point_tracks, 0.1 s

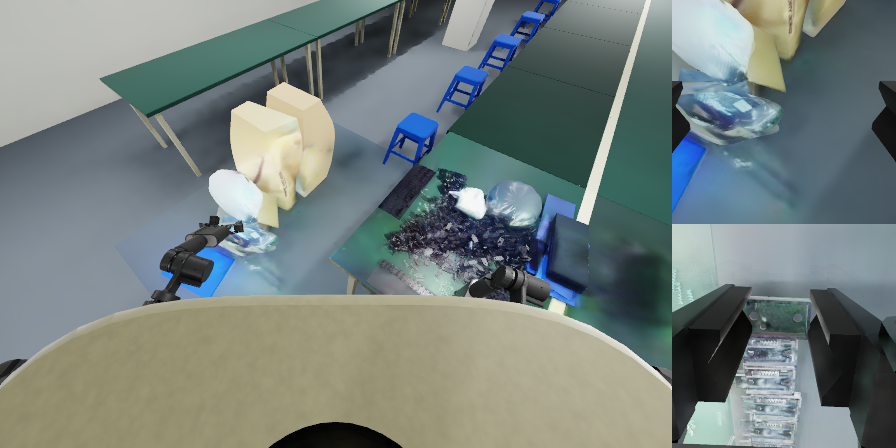R 426 319 872, -1 54 84, -65 64 -42, 26. L -418 -4 893, -3 -28 96, 100 1 3, 78. Base. Camera 936, 0 -54 -84
0: (462.4, 299.2, 0.771)
1: (450.3, 302.9, 0.882)
2: (444.9, 312.5, 0.862)
10: (214.1, 232.7, 0.778)
11: (241.7, 223.0, 0.895)
12: (216.4, 222.9, 0.892)
base: (0.000, 0.000, 0.000)

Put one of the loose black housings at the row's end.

0: (462.2, 299.2, 0.773)
1: (449.9, 303.2, 0.883)
2: (444.9, 311.9, 0.865)
10: (214.1, 232.7, 0.778)
11: (241.6, 223.0, 0.895)
12: (216.4, 222.9, 0.892)
